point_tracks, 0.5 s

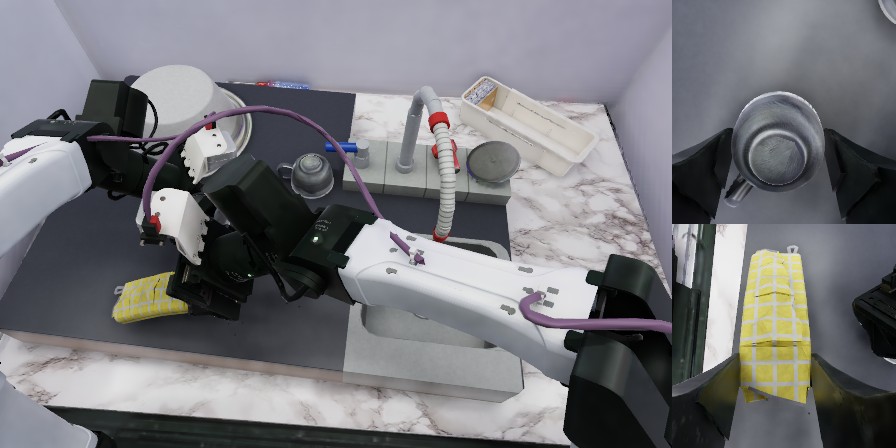R -179 80 561, -85 27 46, 3 -84 54, 58. L -208 -18 681, 56 19 81, 46 73 -50, 73. Camera 695, 0 -52 -85
0: (270.1, 265.2, 0.505)
1: (192.5, 314.0, 0.540)
2: (204.3, 259.1, 0.581)
10: (132.7, 194.2, 0.584)
11: (213.8, 234.6, 0.658)
12: (195.3, 192.0, 0.704)

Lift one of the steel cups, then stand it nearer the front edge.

0: (270.2, 265.2, 0.505)
1: (195.9, 298.7, 0.551)
2: (201.4, 273.0, 0.570)
10: (44.0, 187.3, 0.522)
11: (141.7, 220.8, 0.605)
12: (133.1, 194.0, 0.631)
